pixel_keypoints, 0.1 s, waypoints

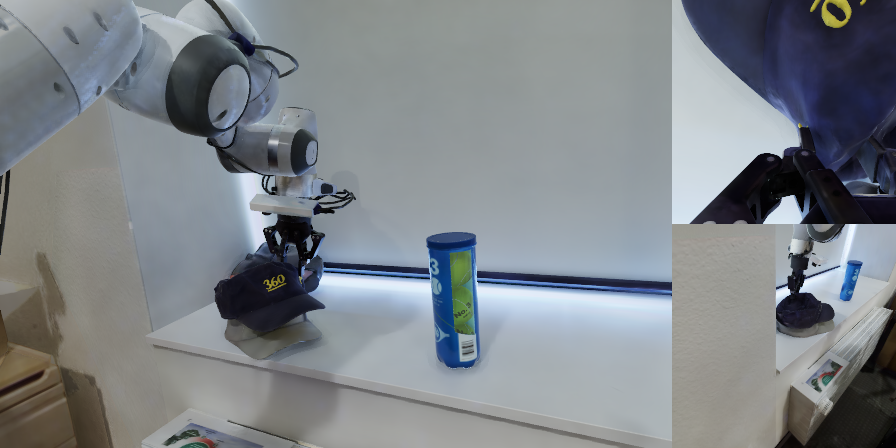R -97 100 1034, -6 97 24, -95 -12 28, 37. Camera 390, -11 -98 -18

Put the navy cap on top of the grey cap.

R459494500462572508454570498
